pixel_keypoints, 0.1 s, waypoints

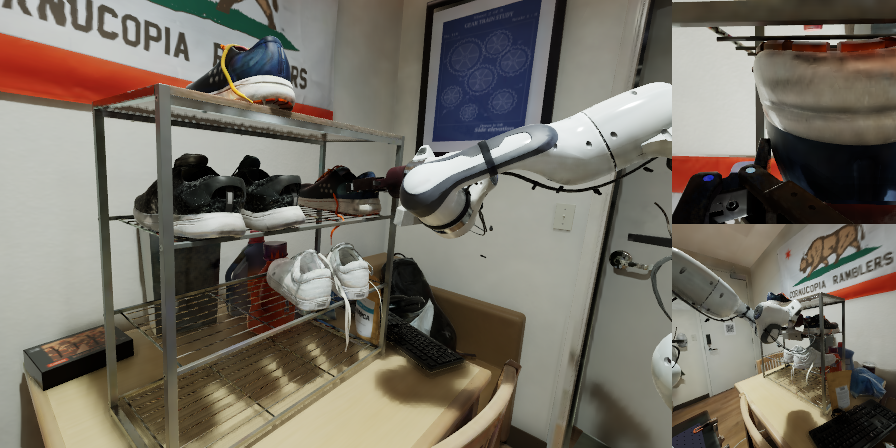R 59 -94 890, -70 4 71, -71 6 -71, 87. Camera 541, 6 -98 -16

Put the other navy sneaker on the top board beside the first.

R558436507535445506508445508
